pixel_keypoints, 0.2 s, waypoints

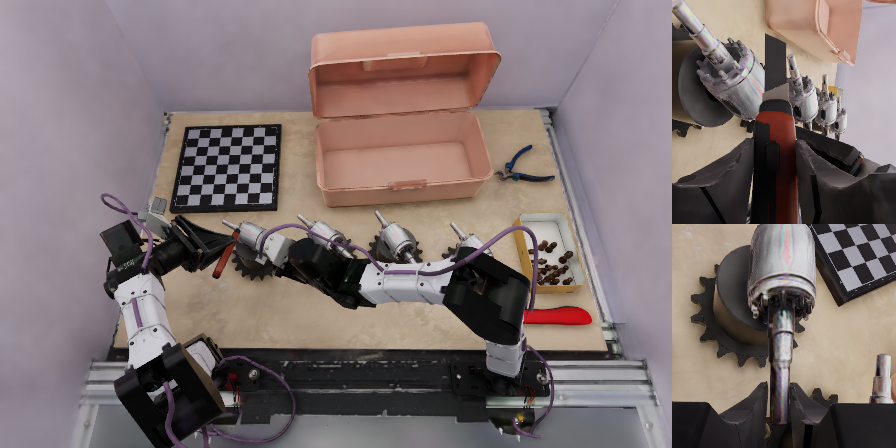R -106 70 964, -65 -26 71, 43 -90 6, 16. L -234 39 906, 60 -43 68, 42 -55 -72, 31. Camera 977, -3 -47 -88

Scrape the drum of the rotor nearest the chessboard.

R486573501451553501455540500 L343569514393526526390535500
